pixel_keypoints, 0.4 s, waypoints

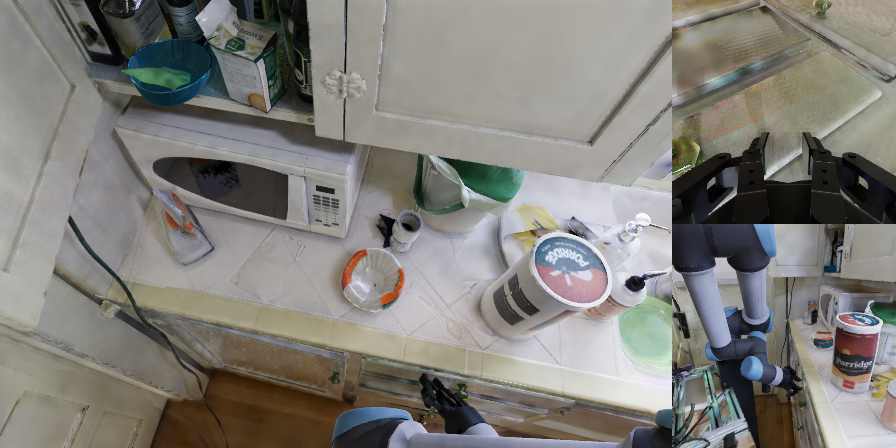R 209 348 934, -31 -33 89, -80 -42 -43, 30. Camera 883, 0 -48 -88

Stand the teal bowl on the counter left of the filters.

R643821404614763418600752421
